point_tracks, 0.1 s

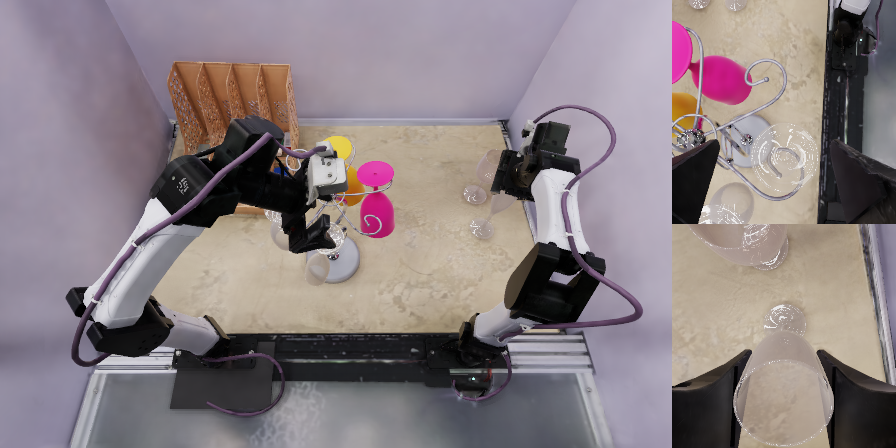R 428 -82 928, 15 -6 99, 95 27 -13, 51. L -12 -10 644, 84 19 51, 8 88 -46, 89. Camera 951, 0 -49 -87
0: (523.5, 189.5, 0.809)
1: (492.3, 187.5, 0.932)
2: (521.0, 194.9, 0.923)
10: (264.9, 203.0, 0.583)
11: (331.8, 246.4, 0.619)
12: (327.2, 191.9, 0.669)

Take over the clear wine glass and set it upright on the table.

0: (524.7, 190.0, 0.804)
1: (501.8, 190.0, 0.925)
2: (514.6, 193.3, 0.920)
10: (263.5, 205.2, 0.585)
11: (329.4, 249.4, 0.622)
12: (325.2, 195.0, 0.673)
